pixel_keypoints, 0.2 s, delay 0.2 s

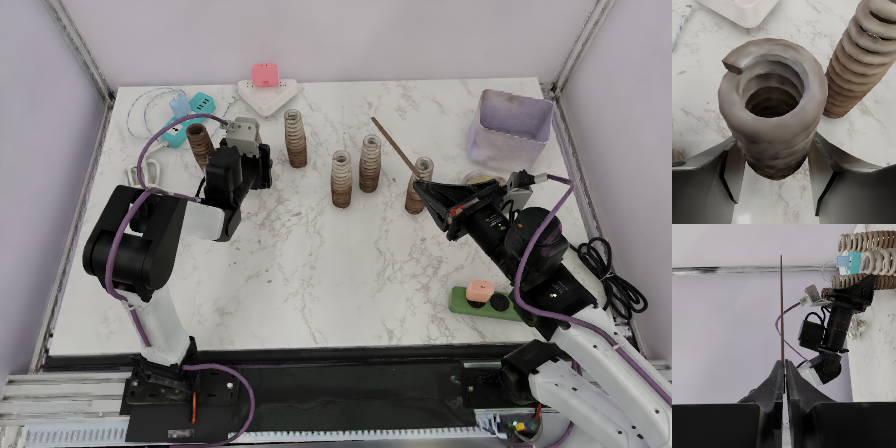R 140 -59 762, -52 -73 44, 2 51 86, 3. L -171 -140 1067, 19 -67 72, 98 16 -12, 47. Camera 936, -1 -49 -87

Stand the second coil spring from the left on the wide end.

R638530500590438503588449497 L401455502440408501398400502
